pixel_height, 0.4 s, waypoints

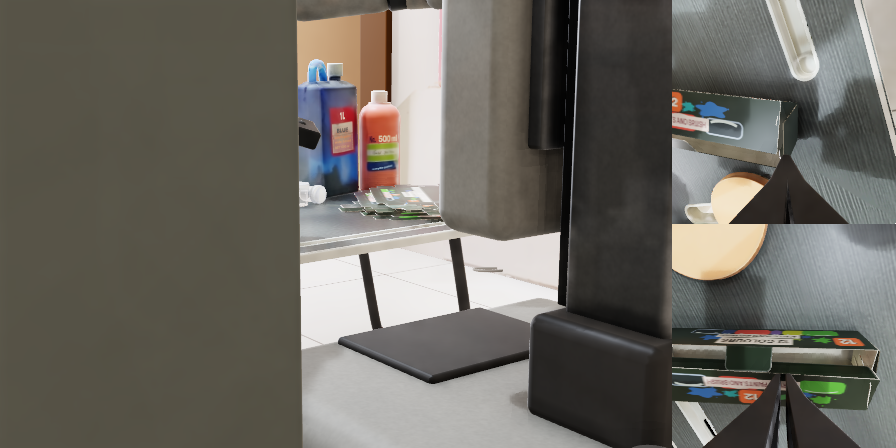R -135 187 1255, -14 99 -9, -28 5 96, 3. L -123 194 1144, 6 94 34, 26 31 -91, 0. Camera 247, 0 18 98, 100 0 0

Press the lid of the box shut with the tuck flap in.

R239165094507500494501 L224187084497500500500
